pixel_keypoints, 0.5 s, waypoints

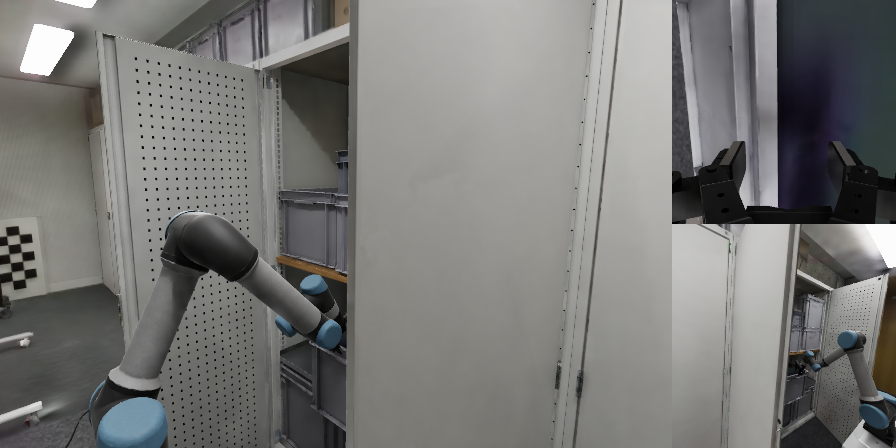R 33 417 1245, 37 80 48, 62 -59 52, 52. Camera 728, 0 -99 -14

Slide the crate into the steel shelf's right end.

R491631523494672539514648523
